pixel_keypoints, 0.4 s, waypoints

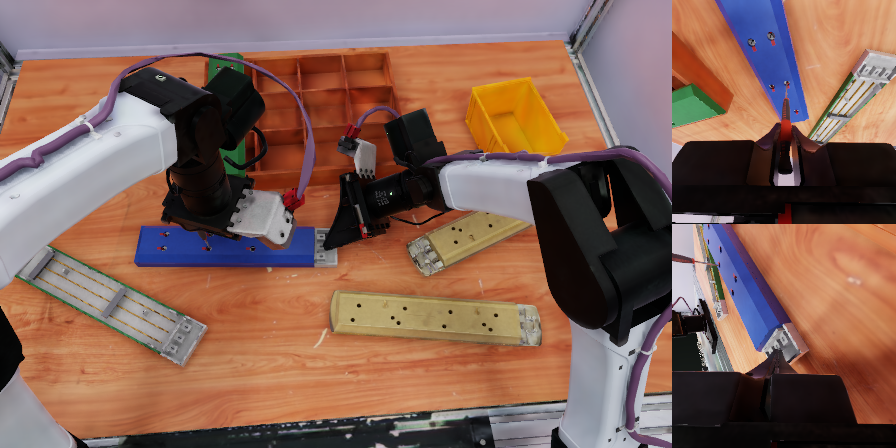R -9 24 748, -85 27 45, 46 -6 89, 0. L -193 -2 658, -5 45 89, -27 85 -45, 13. Camera 697, 2 -46 -89

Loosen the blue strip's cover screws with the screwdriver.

R566504521497539530504537528 L342431518359510518366492510
